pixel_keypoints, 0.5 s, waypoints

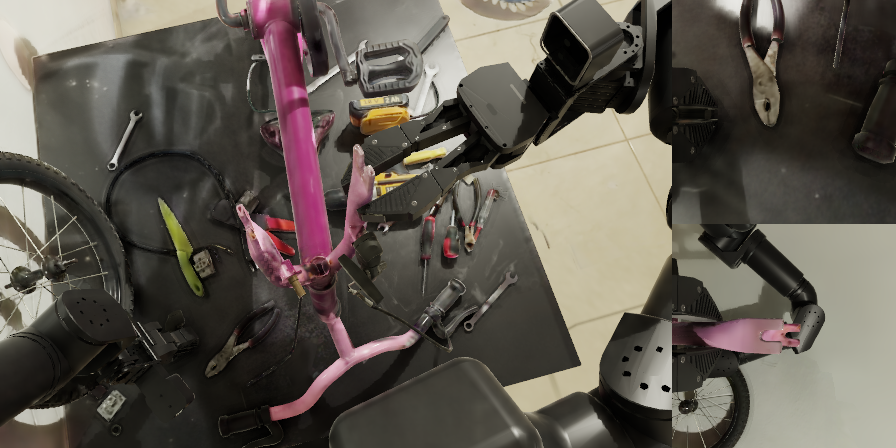R 25 -27 489, -86 51 -2, -49 -83 27, 26. L -264 211 931, 18 12 98, -75 66 6, 10. Camera 971, 0 -31 -95

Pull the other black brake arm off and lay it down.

R636359500532468507521442493 L317689502342689502360666502
